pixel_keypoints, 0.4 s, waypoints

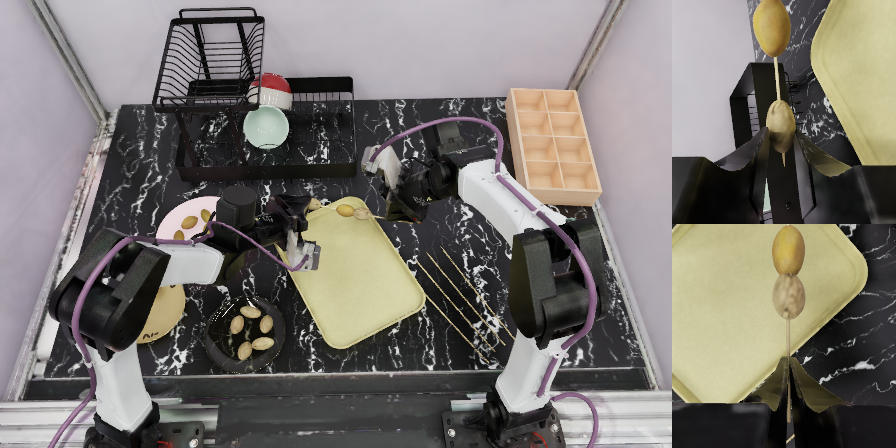R 102 -17 984, -67 23 71, 25 -82 51, 2. L -60 -36 1020, 80 -25 54, -13 81 57, 19. Camera 956, -1 -53 -85

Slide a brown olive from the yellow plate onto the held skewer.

R602461500552491502553481499 L437498491489487489491467492
